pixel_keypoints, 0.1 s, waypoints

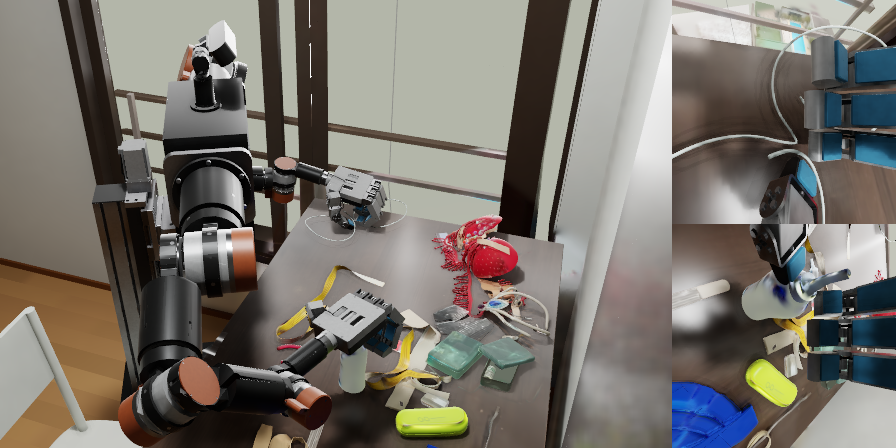R 44 256 1650, 13 75 65, -96 25 -10, 14, tips -98 -68 134, -93 -102 130, -59 -104 114, -35 -121 111. L 67 7 2292, 4 70 71, 99 -14 7, 0, tips -99 77 127, -81 86 113, -49 88 90, -24 103 81. Camera 1316, 0 -83 -56

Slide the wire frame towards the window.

R514619499527672500515677500t499501501i500499500m500500500r500500500 L521461500525503500519504500t500500500i500500500m500500500r500500501
